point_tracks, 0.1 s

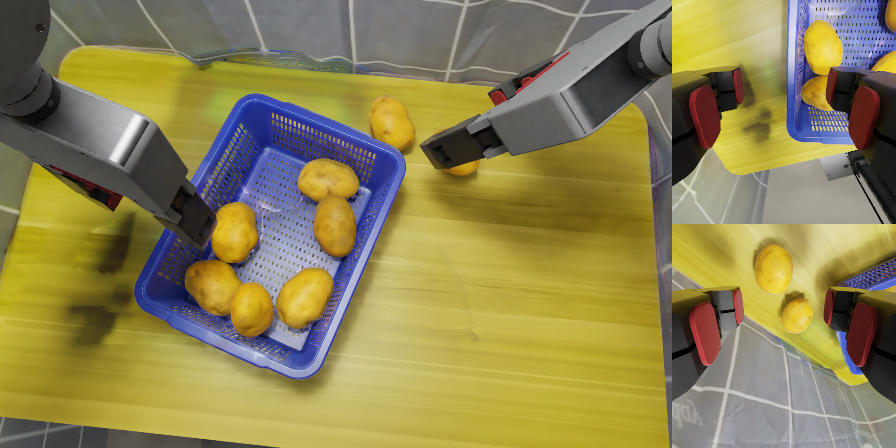R 180 -132 702, -26 2 97, -78 59 -22, 106. L -226 -14 661, -1 28 96, 90 43 -11, 106. Camera 787, 1 -27 -96
0: (525.0, 103.2, 0.586)
1: (503.8, 99.7, 0.716)
2: (435.7, 151.2, 0.688)
10: (118.8, 179.0, 0.546)
11: (199.4, 234.6, 0.654)
12: (113.4, 192.3, 0.669)

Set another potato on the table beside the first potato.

0: (525.0, 103.1, 0.586)
1: (503.8, 99.6, 0.716)
2: (435.8, 151.2, 0.688)
10: (103.8, 168.5, 0.528)
11: (188.9, 228.0, 0.636)
12: (100.9, 184.3, 0.651)
